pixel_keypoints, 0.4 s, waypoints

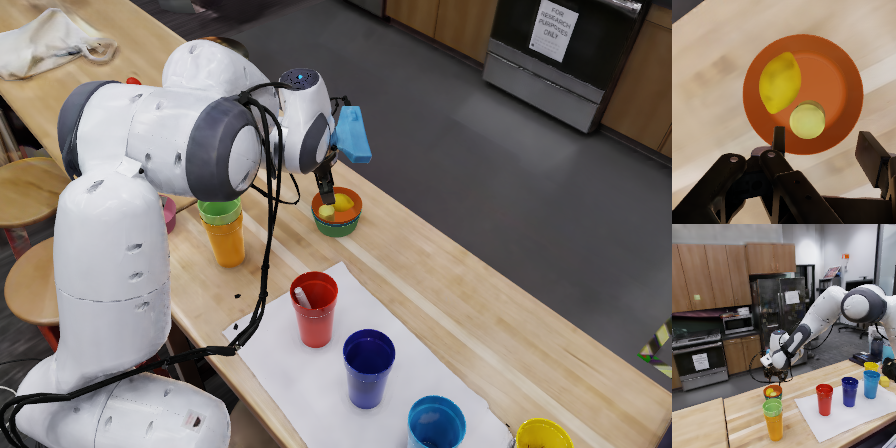R -18 -74 1230, 13 51 85, 16 84 -52, 57. Camera 972, 0 -69 -72

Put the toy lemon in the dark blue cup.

R489404536496433531501469535
